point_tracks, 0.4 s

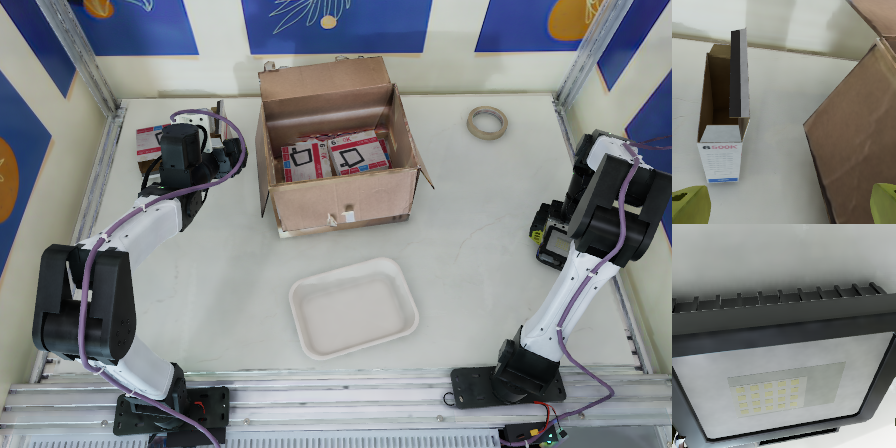R 483 50 1025, 5 76 65, 87 29 -40, 93. L -232 -155 976, 14 -51 85, 98 -8 -20, 66. Camera 942, -1 -51 -86
0: (580.6, 203.1, 0.947)
1: (537.3, 239.6, 1.048)
2: (593.8, 256.2, 1.002)
10: (198.2, 172.0, 0.874)
11: (240.8, 144.4, 0.967)
12: (200.9, 149.2, 0.984)

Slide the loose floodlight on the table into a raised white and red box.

0: (589.1, 205.2, 0.947)
1: (541.7, 237.9, 1.051)
2: (597.2, 256.0, 1.013)
10: (198.5, 186.4, 0.917)
11: (232.6, 151.0, 1.005)
12: (192.5, 153.6, 1.011)
